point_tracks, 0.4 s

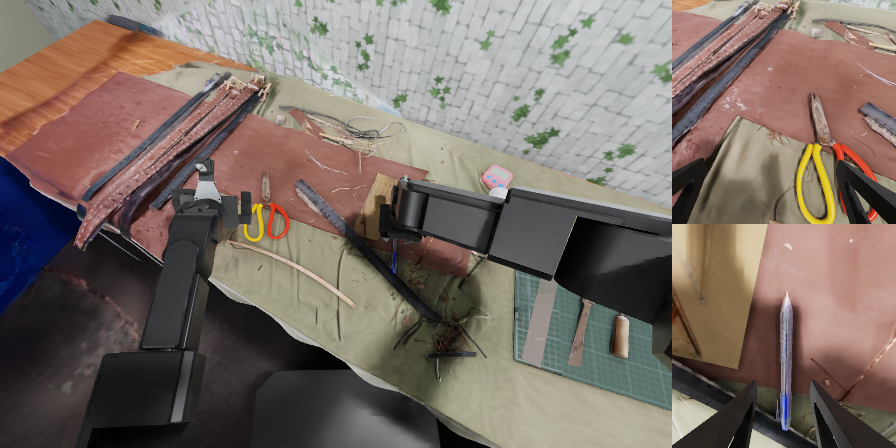R 144 33 709, 0 49 87, 99 12 -7, 41. L -250 -61 649, -11 -43 90, 99 3 13, 99. Base. Camera 665, 0 -50 -86
0: (406.7, 211.3, 0.604)
1: (383.6, 236.4, 0.711)
2: (409.5, 239.5, 0.707)
10: (205.2, 219.0, 0.541)
11: (249.3, 197.3, 0.657)
12: (192.1, 194.7, 0.641)
base: (0.000, 0.000, 0.000)

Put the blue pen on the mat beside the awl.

0: (406.2, 212.5, 0.613)
1: (383.4, 237.0, 0.720)
2: (409.4, 240.1, 0.715)
